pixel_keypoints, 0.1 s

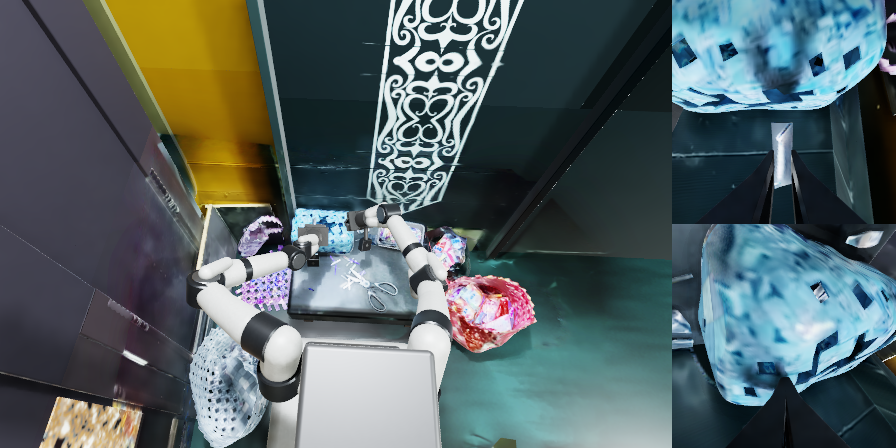R 38 -2 1425, -56 13 82, -82 8 -57, 0. L -77 11 1357, -1 -36 93, -100 -1 -2, 12. Camera 1340, 0 -51 -86

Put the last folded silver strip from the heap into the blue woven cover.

R531492500 L480525516478496508484497508
